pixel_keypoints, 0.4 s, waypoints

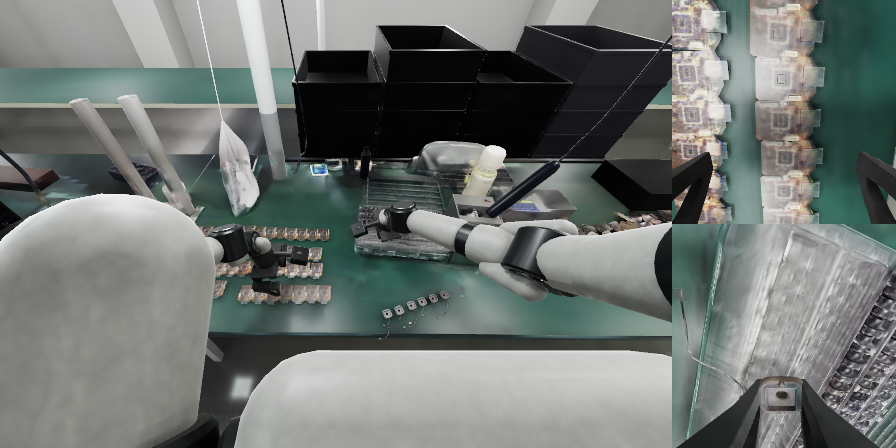R 157 32 832, 4 40 92, -21 -89 40, 22. L -156 151 701, 21 68 70, -2 72 -69, 89. Base. Camera 694, 0 -69 -72

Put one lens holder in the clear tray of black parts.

R553492501551531491544500509 L426542500441608501447557500 B499500500
